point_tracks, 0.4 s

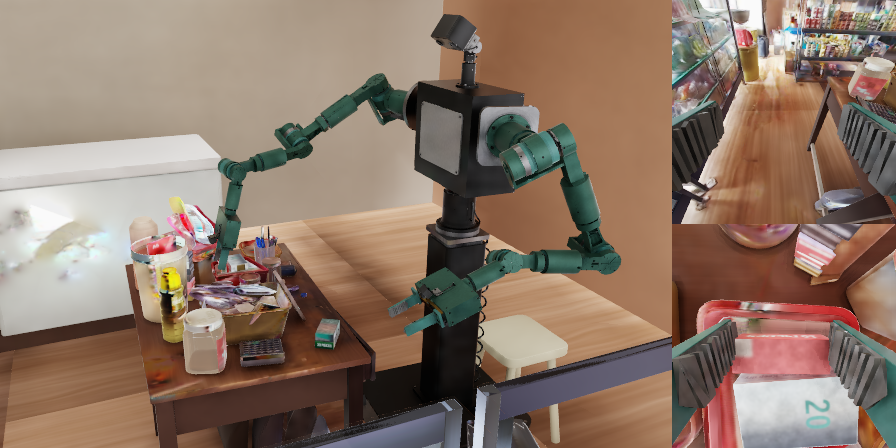R -375 121 2040, -24 94 25, -34 -32 88, 61. L 151 219 1441, -89 43 -17, -33 -34 88, 80. Camera 948, 0 -94 -34
0: (227.3, 226.8, 2.011)
1: (222.4, 266.3, 2.005)
2: (217.9, 257.0, 2.076)
10: (447.3, 296.0, 1.461)
11: (393.3, 309.6, 1.485)
12: (411.9, 330.6, 1.397)

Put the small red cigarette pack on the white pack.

0: (227.5, 221.3, 2.005)
1: (222.5, 260.7, 2.001)
2: (218.2, 252.1, 2.068)
10: (447.3, 296.0, 1.461)
11: (393.3, 309.7, 1.485)
12: (411.9, 330.6, 1.397)
